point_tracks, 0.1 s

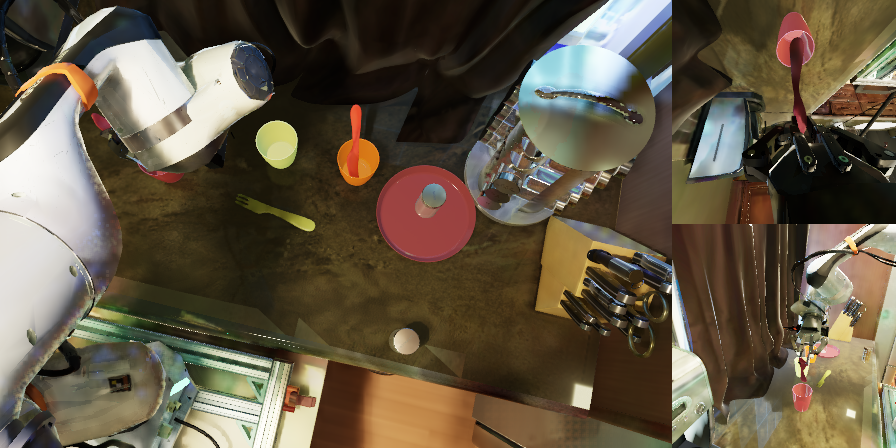R -345 -150 844, -74 6 67, -12 97 -22, 21. Camera 1024, 0 -20 -98
0: (152.1, 111.0, 0.764)
1: (114.4, 113.7, 0.848)
2: (108.6, 138.8, 0.839)

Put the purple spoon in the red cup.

0: (149.7, 110.8, 0.768)
1: (100.1, 115.7, 0.837)
2: (97.6, 128.2, 0.833)
